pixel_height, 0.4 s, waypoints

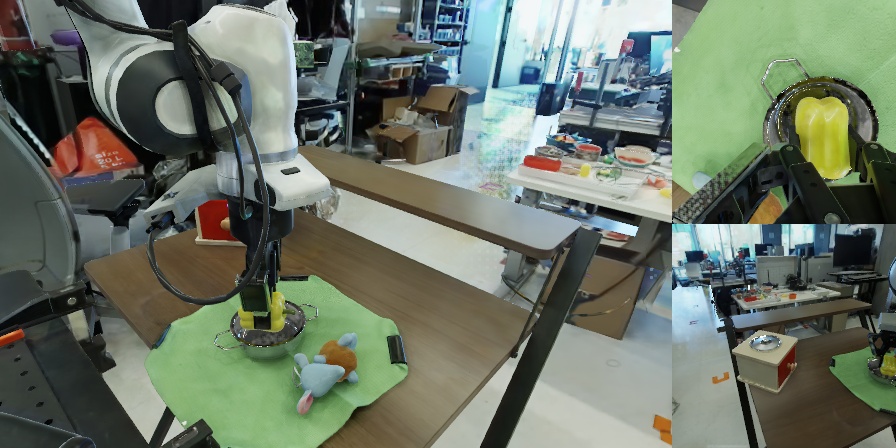R -84 333 443, -1 100 -2, 2 2 100, 39. Camera 387, 1 42 91, 100 -2 0

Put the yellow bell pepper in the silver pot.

R267323033502500499462
